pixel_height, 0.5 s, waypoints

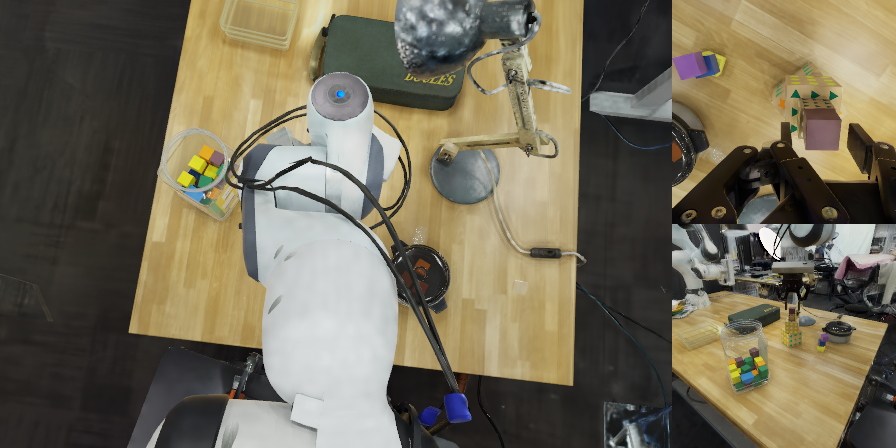R 9 931 274, 0 100 0, -36 1 93, 47. Camera 1109, 0 98 20, 100 0 0

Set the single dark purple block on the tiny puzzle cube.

R340173246500500501513
